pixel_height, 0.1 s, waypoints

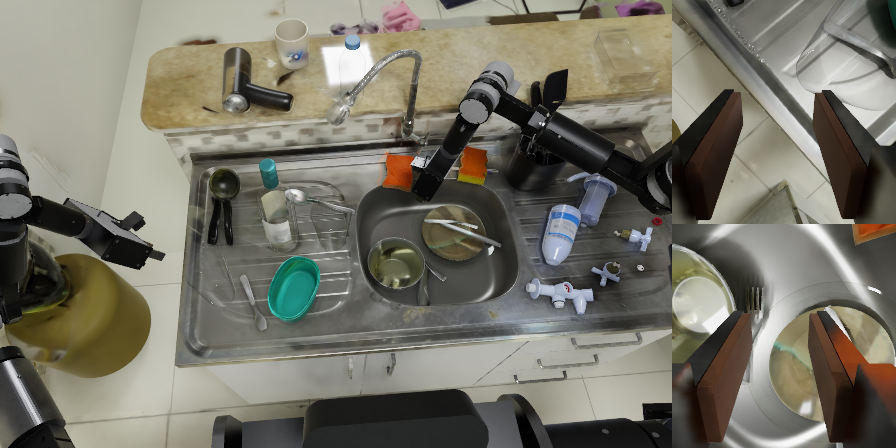R 182 898 581, -16 99 4, 54 5 84, 23. L -369 800 392, 29 94 20, 80 -12 -59, 30. Camera 1108, -2 87 49, 100 2 0

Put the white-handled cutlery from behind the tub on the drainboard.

R439193186499475497499 L152251308500500500499
